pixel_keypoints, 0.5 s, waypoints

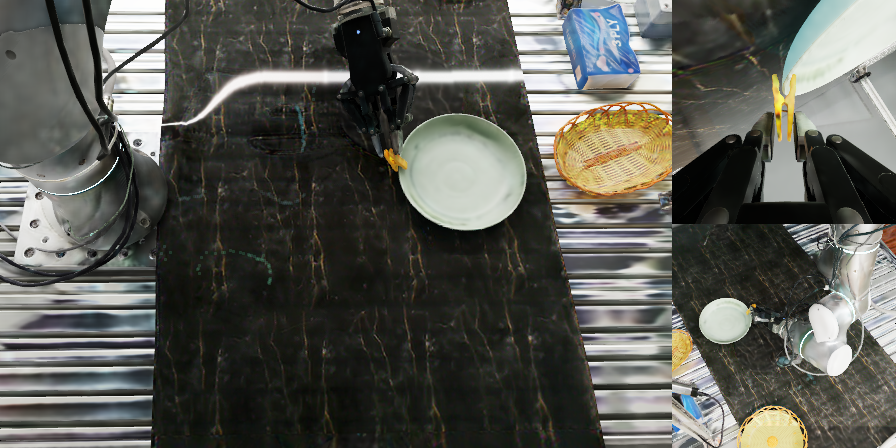R 80 -112 875, 22 96 15, 88 -13 -47, 14. Camera 842, 2 -35 -94

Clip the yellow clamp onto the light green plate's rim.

R537270502535396510575384493
